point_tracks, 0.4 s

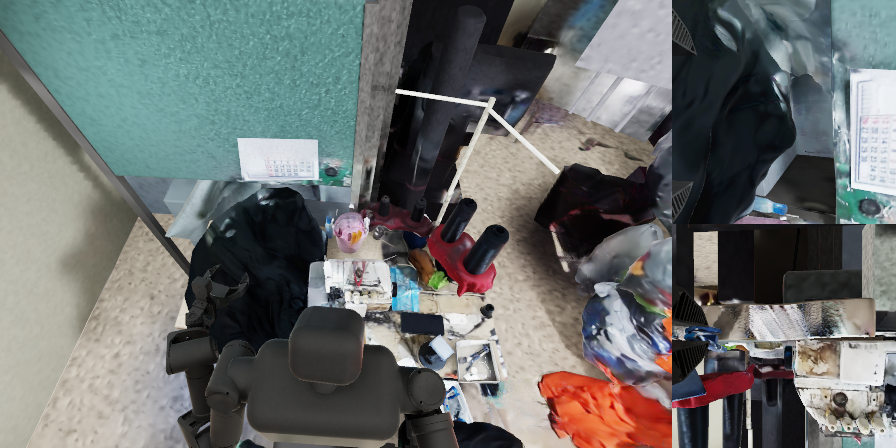R 261 556 1123, 3 -83 56, 1 -56 -83, 11. L -347 153 1154, 29 -61 73, 95 26 -16, 94. Camera 1232, 1 -56 -83
0: (417.2, 430.7, 1.055)
1: (412.4, 389.6, 1.136)
2: (414.3, 388.2, 1.110)
10: (216.7, 294.7, 1.066)
11: (251.0, 272.7, 1.144)
12: (221.1, 263.4, 1.163)

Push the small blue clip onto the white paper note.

0: (411.0, 428.2, 1.058)
1: (409.9, 387.2, 1.133)
2: (411.1, 386.3, 1.116)
